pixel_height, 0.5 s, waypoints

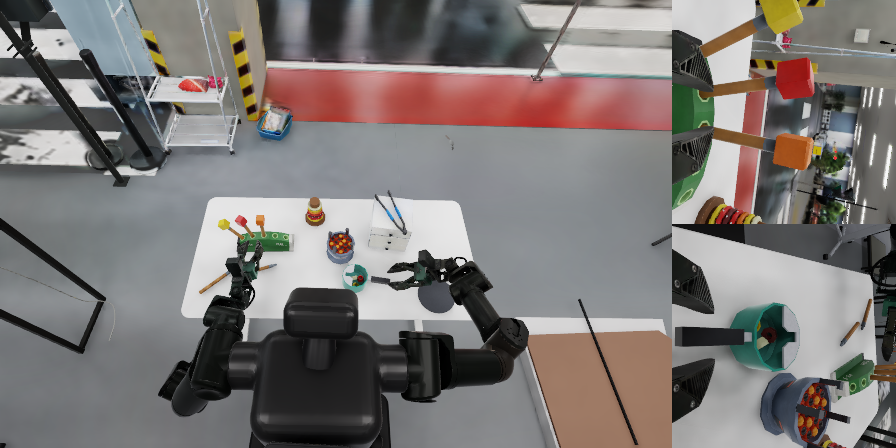R 234 1252 582, -81 57 13, 16 0 99, 44. L -306 1231 723, 3 17 99, 99 -14 0, 35. Camera 1339, 2 83 55, 100 -2 0

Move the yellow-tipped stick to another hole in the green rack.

R389278087500500500501 L227240128473510466507
